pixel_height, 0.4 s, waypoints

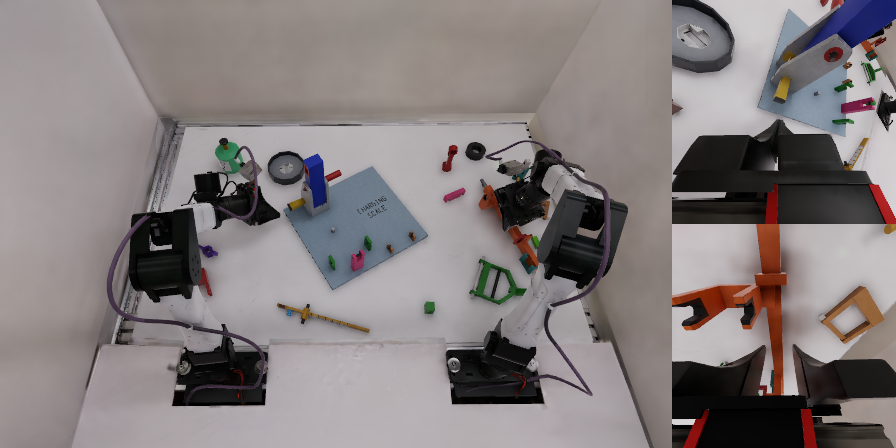R 462 919 532, -7 97 24, 95 0 30, 42. L -171 889 551, 78 42 45, 62 -48 -62, 2. Camera 950, -1 87 50, 100 1 0

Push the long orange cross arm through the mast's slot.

R513223034500500500458 L275213060500501501501
